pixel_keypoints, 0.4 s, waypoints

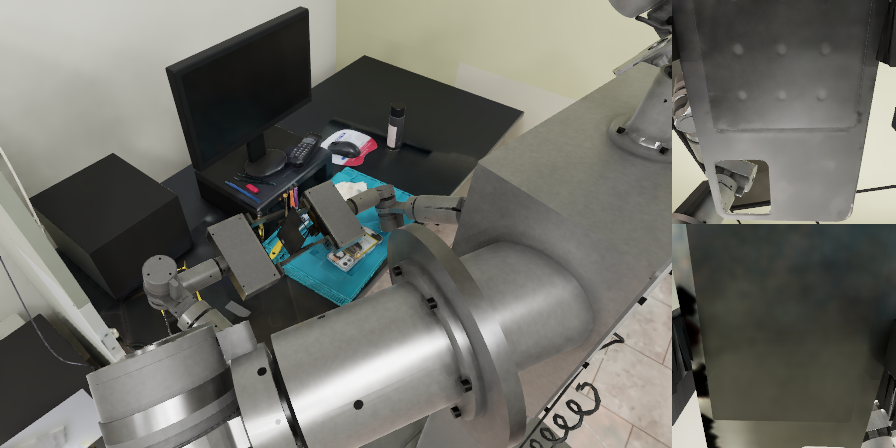R -104 30 1045, -77 39 -50, 54 82 -19, 73. L -102 19 1015, 77 -39 50, -54 -82 20, 96. Camera 958, 1 -69 -72

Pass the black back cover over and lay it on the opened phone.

R496490500449505496461533504 L364545401404476407431541406
